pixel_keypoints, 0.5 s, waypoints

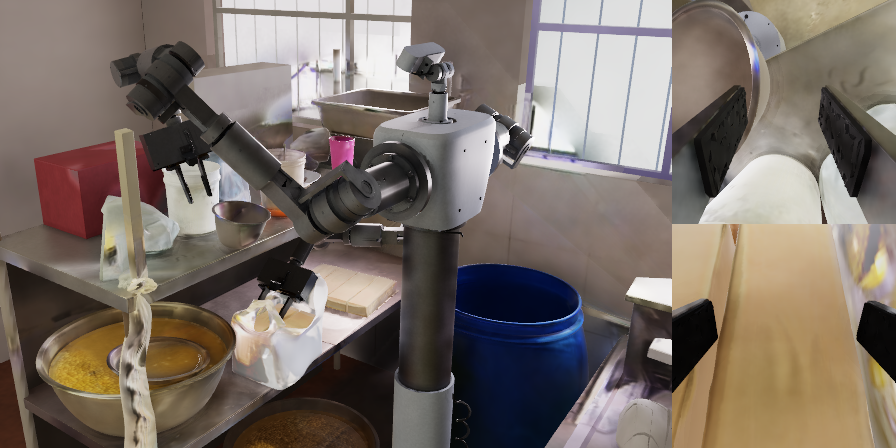R -205 272 2052, -45 82 -36, -83 -23 51, 79. L -324 -70 1658, 28 93 23, -84 36 -41, 40. Camera 1102, 0 -94 -34

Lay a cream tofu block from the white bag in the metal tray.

R449591502443650503419637501 L347387499354465500375453499
